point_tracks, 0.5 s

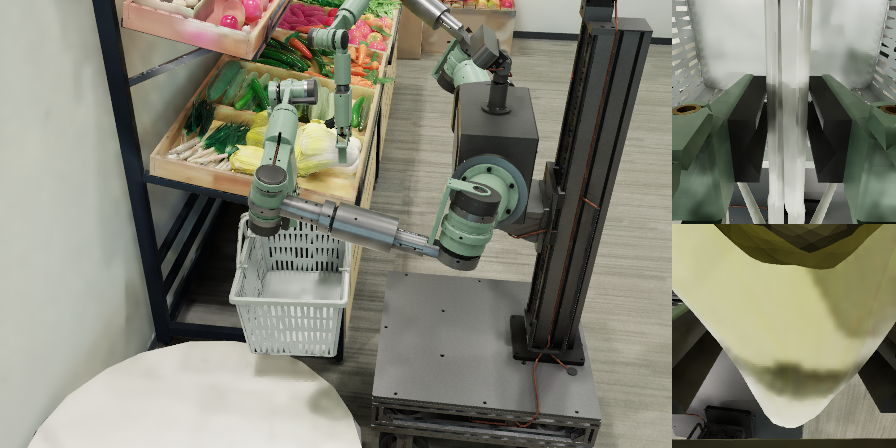R 24 -197 2089, 2 91 41, 14 -41 90, 55. L -106 -16 1786, 9 83 56, 6 -56 83, 18. Camera 1407, 0 -83 -56
0: (343.5, 115.8, 2.039)
1: (342.7, 160.3, 2.055)
2: (346.0, 151.8, 2.122)
10: (286.9, 175.8, 1.720)
11: (294.0, 213.4, 1.802)
12: (292.4, 221.8, 1.771)

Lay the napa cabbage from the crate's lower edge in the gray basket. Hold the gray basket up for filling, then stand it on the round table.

0: (343.6, 115.7, 2.039)
1: (343.7, 157.9, 2.073)
2: (345.2, 154.0, 2.104)
10: (290.3, 169.5, 1.736)
11: (297.2, 209.2, 1.810)
12: (295.8, 213.5, 1.794)
